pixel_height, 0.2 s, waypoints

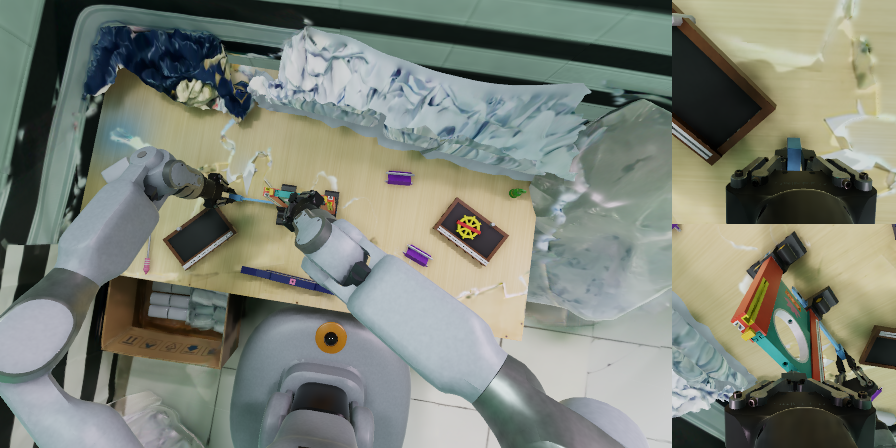R -104 749 111, -33 84 43, -71 8 -70, 0. L -300 966 138, 25 97 -3, 13 0 99, 16. Camera 987, -1 100 6, 100 1 0

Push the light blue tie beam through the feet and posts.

R293197233499500500500 L240198022500501500497
